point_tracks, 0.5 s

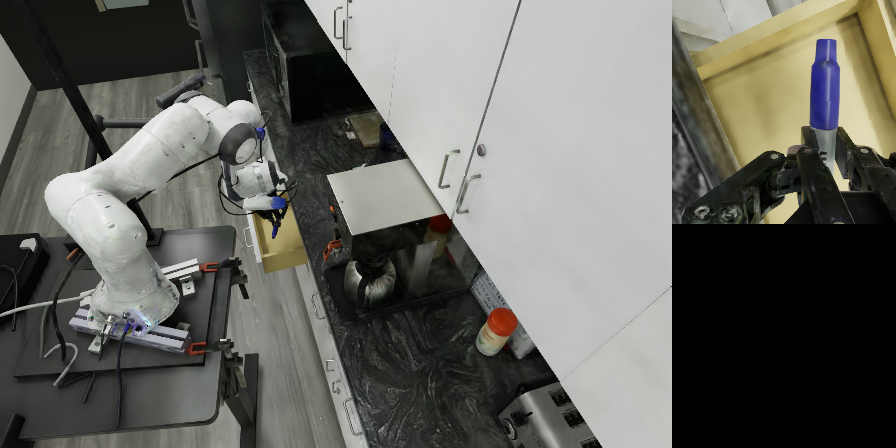R -235 -2 1575, 15 76 64, -98 4 19, 19. Camera 1162, 0 -66 -75
0: (268.5, 199.4, 1.498)
1: (281.1, 223.3, 1.571)
2: (271.8, 223.7, 1.579)

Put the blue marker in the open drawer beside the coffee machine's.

0: (271.0, 211.6, 1.562)
1: (281.2, 233.8, 1.638)
2: (276.6, 234.0, 1.642)
